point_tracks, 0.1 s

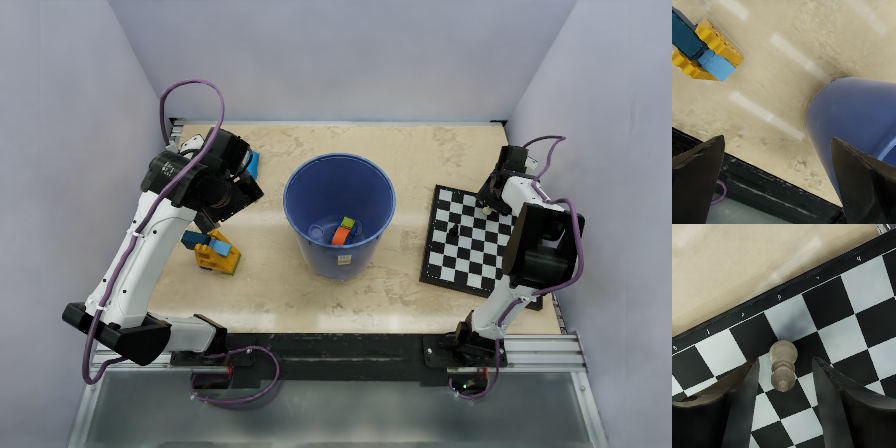R 445 -56 1056, 35 3 94, 77 55 -30, 44. L -213 -29 771, -17 -1 99, 81 -57 13, 84. Camera 958, 1 -48 -88
0: (494.1, 200.8, 0.944)
1: (482.0, 198.4, 1.066)
2: (502.2, 210.4, 1.047)
10: (226.3, 208.3, 0.653)
11: (254.5, 195.8, 0.778)
12: (212.1, 224.3, 0.764)

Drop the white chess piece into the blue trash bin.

0: (494.1, 200.7, 0.944)
1: (482.0, 198.4, 1.066)
2: (502.0, 210.2, 1.047)
10: (218.0, 210.0, 0.701)
11: (228.5, 202.2, 0.828)
12: (201.9, 241.5, 0.795)
